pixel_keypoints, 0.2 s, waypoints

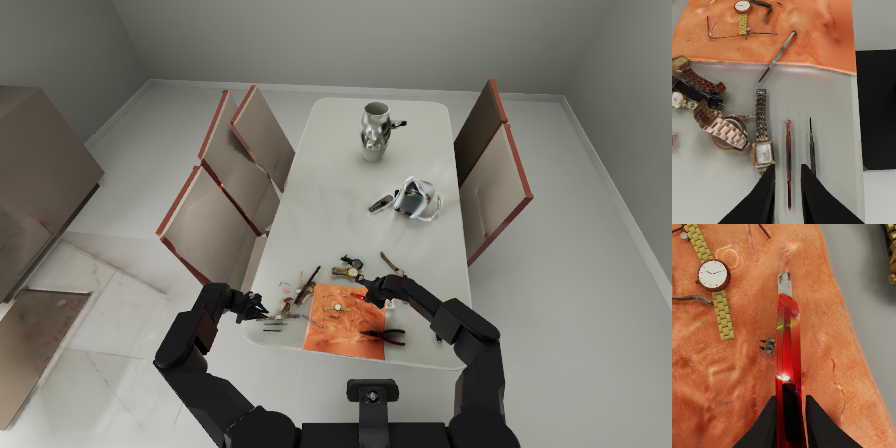R 123 285 1261, -40 43 81, 40 -71 58, 17. L -257 328 1192, 75 43 49, -3 77 -63, 16. Camera 1200, -3 -64 -77

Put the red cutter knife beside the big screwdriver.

R559603480541615490543609481 L400619500429644497430626503
